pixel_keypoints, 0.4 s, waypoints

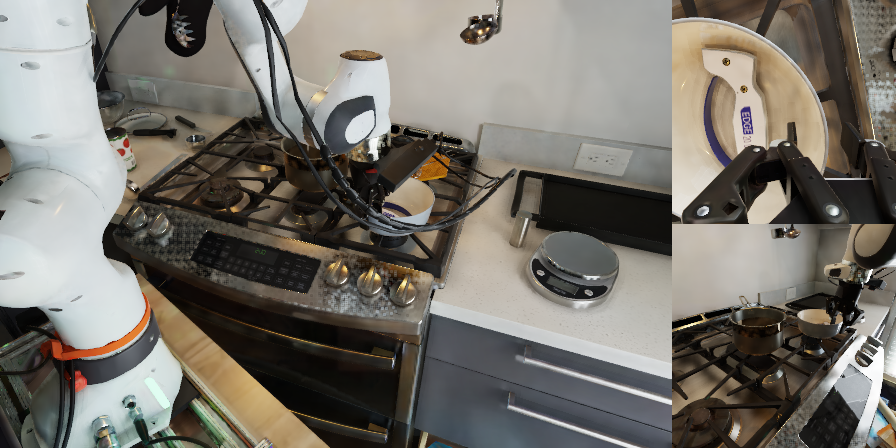R 74 -12 927, 10 74 66, -63 56 -54, 43. Camera 640, -2 -80 -60

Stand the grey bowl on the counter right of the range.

R531424499543481501524507497
